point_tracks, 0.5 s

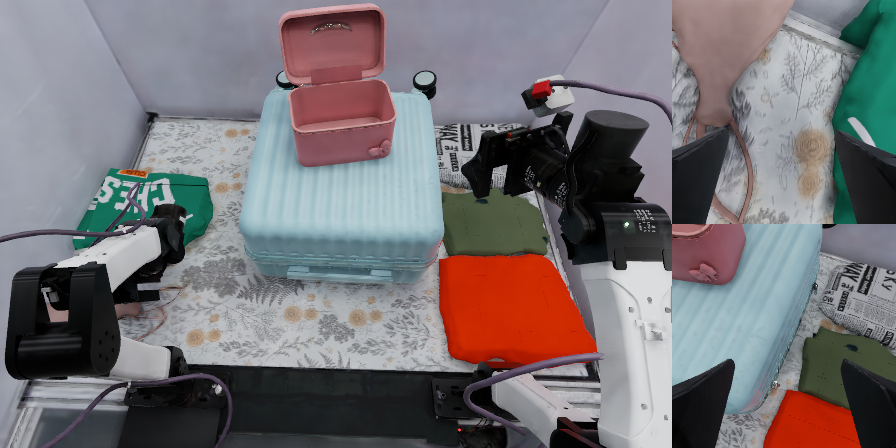R 251 -104 614, -30 -55 78, 95 -27 17, 89. L -446 114 835, -81 33 48, -23 -94 25, 89. Camera 847, 1 -51 -86
0: (545.6, 196.9, 0.521)
1: (461.5, 168.2, 0.605)
2: (520.4, 151.8, 0.624)
10: (165.7, 260.6, 0.778)
11: (130.6, 252.0, 0.849)
12: (135.5, 300.6, 0.822)

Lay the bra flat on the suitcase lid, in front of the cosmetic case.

0: (545.6, 197.0, 0.521)
1: (461.4, 168.2, 0.605)
2: (520.6, 151.7, 0.624)
10: (160.6, 280.7, 0.776)
11: (116.1, 273.8, 0.828)
12: (113.2, 323.5, 0.778)
